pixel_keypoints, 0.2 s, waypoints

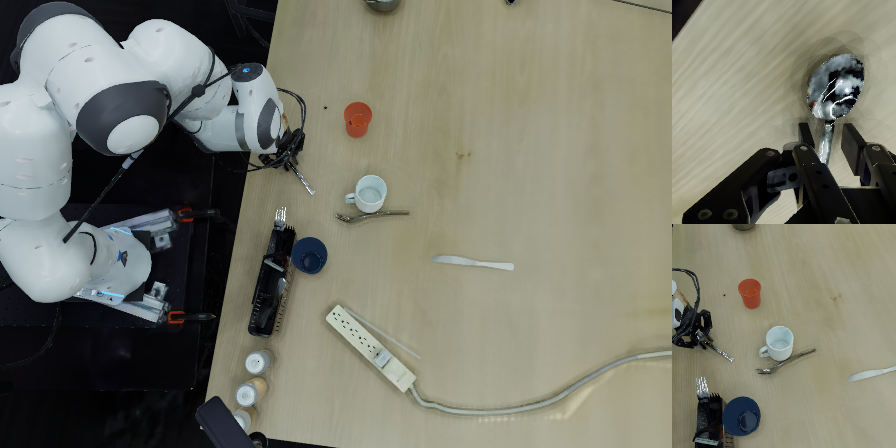R -126 -165 1230, 16 44 88, 80 -59 15, 28. Camera 1166, 0 -24 -97

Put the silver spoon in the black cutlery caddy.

R441368488450411491456405488
